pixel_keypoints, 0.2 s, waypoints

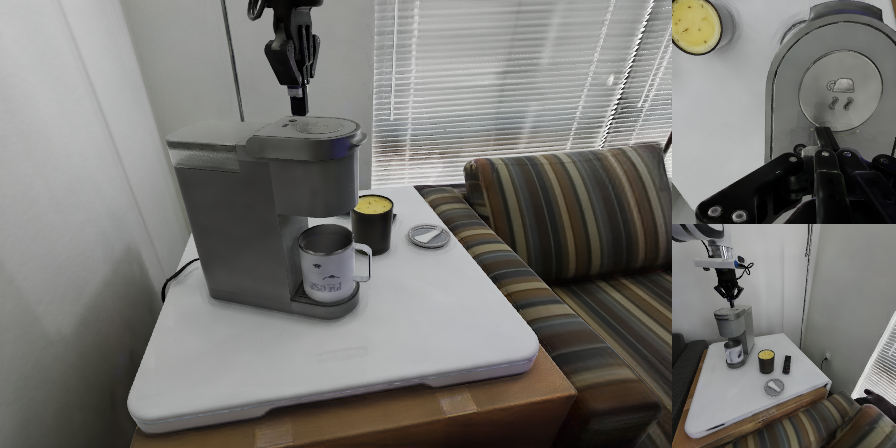R -49 -160 479, 3 85 53, -27 51 -81, 0. Camera 434, -4 -86 -51

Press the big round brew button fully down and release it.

R477167460485326463481331462
